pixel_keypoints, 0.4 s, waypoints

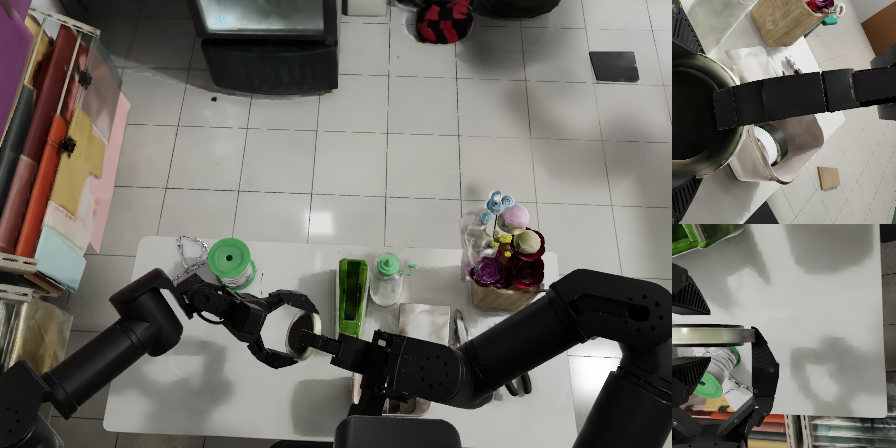R -42 222 1040, -55 0 83, -78 -35 -52, 38. L -53 225 1085, 79 35 50, -38 92 -6, 93. Camera 1262, -2 -41 -91

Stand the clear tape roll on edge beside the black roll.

R514691501484675493472670508 L422644500462712500485623501
